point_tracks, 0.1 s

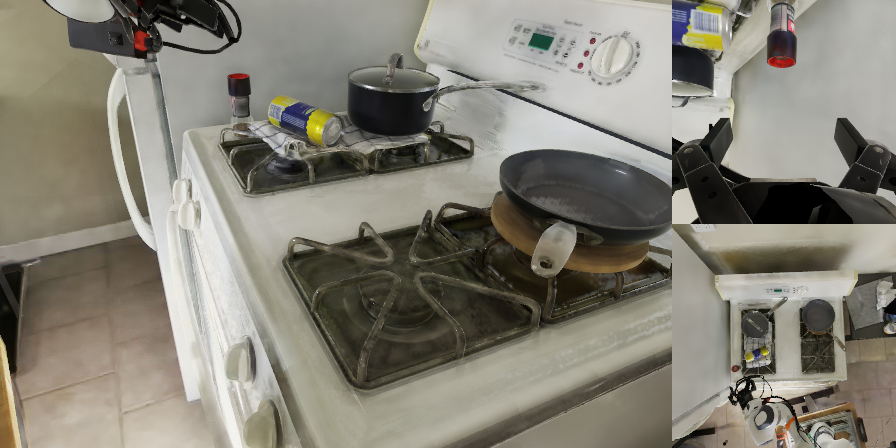R -218 -316 742, 44 5 89, -85 -28 44, 89. Camera 338, 3 -85 -53
0: (141.5, -7.4, 0.635)
1: (227.3, 33.3, 0.718)
2: (178.8, 26.9, 0.766)

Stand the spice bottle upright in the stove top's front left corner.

0: (141.2, -6.6, 0.630)
1: (226.9, 36.1, 0.715)
2: (177.9, 28.6, 0.762)
